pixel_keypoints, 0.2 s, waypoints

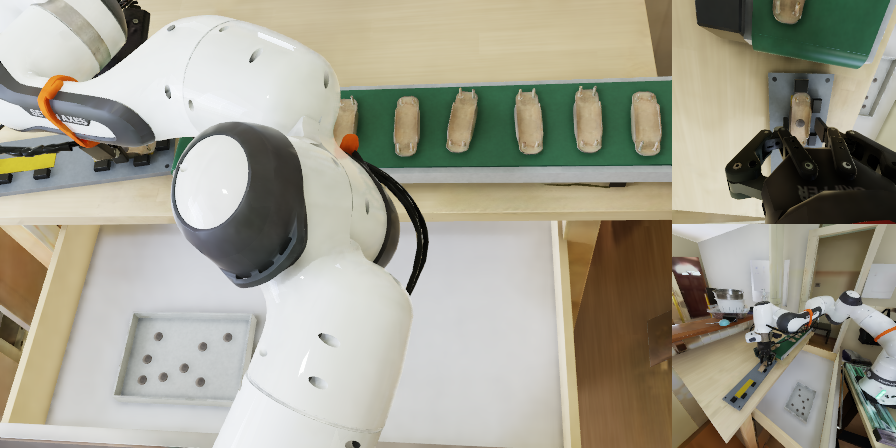R -312 -117 1090, 17 49 85, 4 86 -51, 46. Camera 848, -17 -49 -85

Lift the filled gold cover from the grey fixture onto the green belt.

R249303503288367496286396510
